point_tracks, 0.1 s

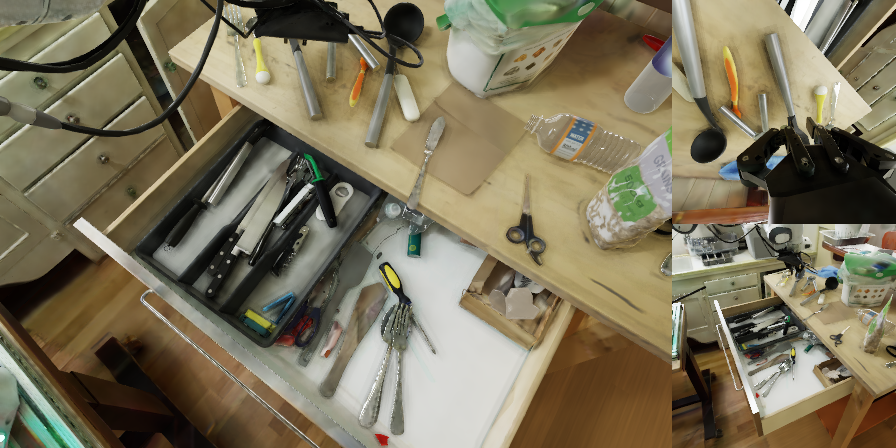R -74 -340 779, -11 14 98, -99 -4 -11, 26. Camera 850, 0 -45 -89
0: (296.6, -8.4, 0.661)
1: (307.7, 37.3, 0.781)
2: (282.4, 35.0, 0.776)

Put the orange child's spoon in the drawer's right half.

0: (319.0, -0.8, 0.657)
1: (331.3, 45.8, 0.776)
2: (306.4, 42.8, 0.775)
